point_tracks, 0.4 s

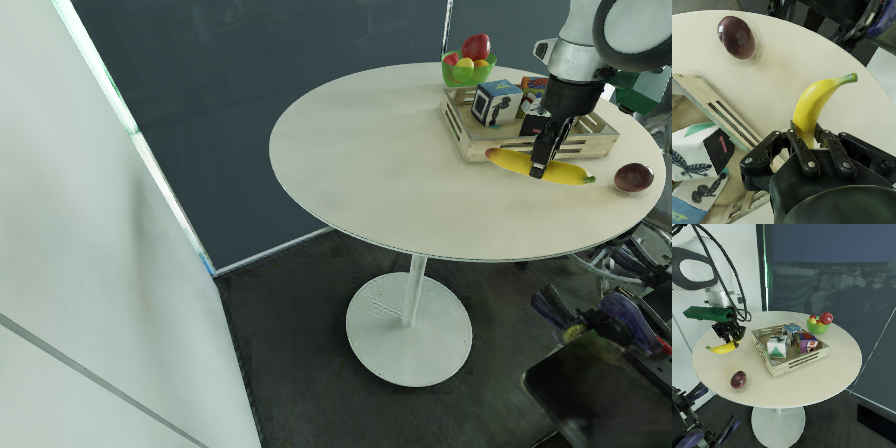R 381 -107 601, 9 71 69, -66 56 -49, 35. Camera 427, -7 -71 -70
0: (566.5, 103.9, 0.518)
1: (545.4, 159.7, 0.615)
2: (535.1, 173.7, 0.588)

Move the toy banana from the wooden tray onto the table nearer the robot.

0: (554.9, 115.2, 0.540)
1: (532.0, 171.5, 0.629)
2: (528.7, 176.6, 0.619)
